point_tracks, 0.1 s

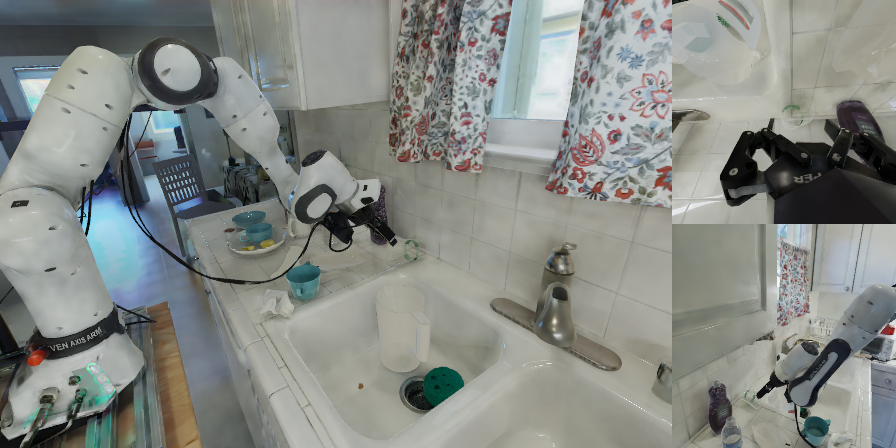R 150 43 979, 61 59 54, -42 -33 84, 88. Camera 532, -8 -92 -39
0: (363.8, 214.0, 0.914)
1: (396.9, 245.3, 0.933)
2: (377.0, 231.9, 1.024)

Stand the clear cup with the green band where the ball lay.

0: (368.3, 212.4, 0.925)
1: (402.8, 241.9, 0.941)
2: (383.2, 229.0, 1.033)
